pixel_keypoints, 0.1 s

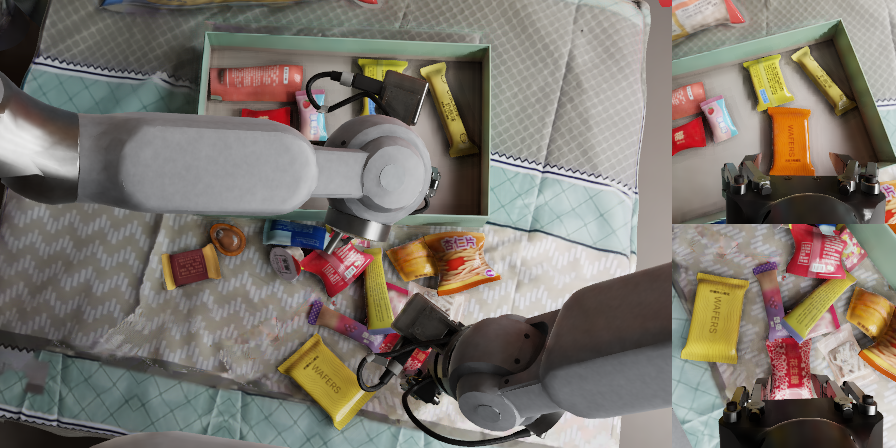R 98 160 1148, -17 10 98, 58 -79 18, 45. L 58 -64 1127, 9 -6 99, 95 30 -7, 77. Camera 1170, 0 -23 -97

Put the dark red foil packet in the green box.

R611709501568735501597672500 L543416496591435496507397496
